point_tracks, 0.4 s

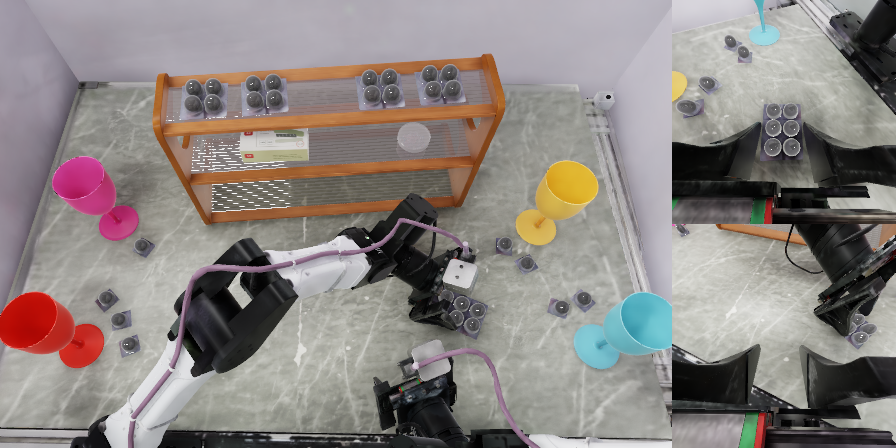R 94 229 756, -34 -55 76, 93 -32 18, 64. L 213 143 851, 84 53 13, -44 79 -42, 69. Camera 852, -1 -44 -90
0: (436.8, 443.9, 0.665)
1: (372.6, 384.4, 0.749)
2: (422.3, 363.6, 0.764)
10: (402.3, 270.8, 0.836)
11: (450.7, 330.0, 0.833)
12: (468.1, 285.0, 0.870)

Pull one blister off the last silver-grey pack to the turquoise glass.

0: (436.8, 443.9, 0.665)
1: (376.0, 383.0, 0.750)
2: (419.0, 364.9, 0.763)
10: (402.0, 270.4, 0.836)
11: (451.8, 326.6, 0.835)
12: (467.2, 286.9, 0.867)
